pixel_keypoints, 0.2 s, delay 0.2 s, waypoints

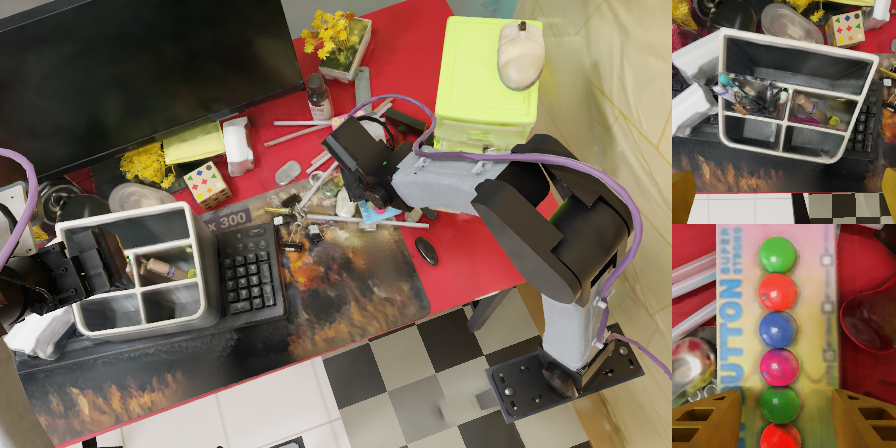R 60 -85 928, -4 -16 99, 96 -29 -1, 42. L -304 51 612, -4 -9 100, 94 -35 0, 93. Camera 865, -11 -35 -93

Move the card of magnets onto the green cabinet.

R541431501517431501549417501 L171602500
